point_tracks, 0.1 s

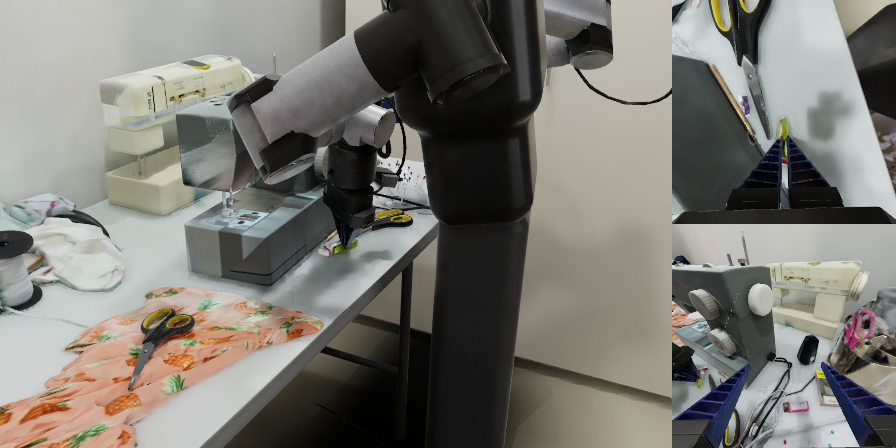R 70 -237 1573, -96 30 2, -10 -38 92, 103. L 20 36 1371, 0 76 65, 60 52 -61, 9. Camera 586, 0 -92 -39
0: (418.9, 101.6, 1.571)
1: (371.5, 124.5, 1.517)
2: (363.7, 111.3, 1.630)
10: (347.0, 193.8, 1.293)
11: (350.6, 246.6, 1.362)
12: (341.7, 238.7, 1.380)

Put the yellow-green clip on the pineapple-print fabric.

10: (343.5, 183.6, 1.259)
11: (349.0, 235.9, 1.333)
12: (342.7, 230.4, 1.345)
